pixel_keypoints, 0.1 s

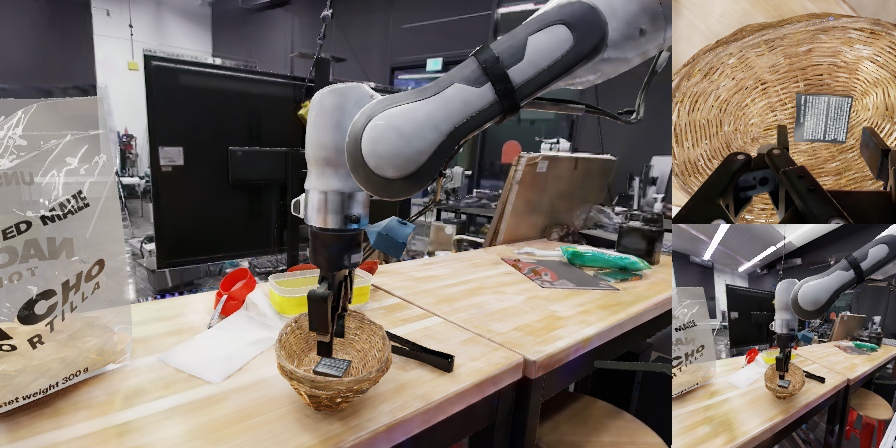R -6 167 545, -3 98 17, -29 16 -94, 56. Camera 345, 4 -98 -18

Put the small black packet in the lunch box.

R500576499504679495489716504
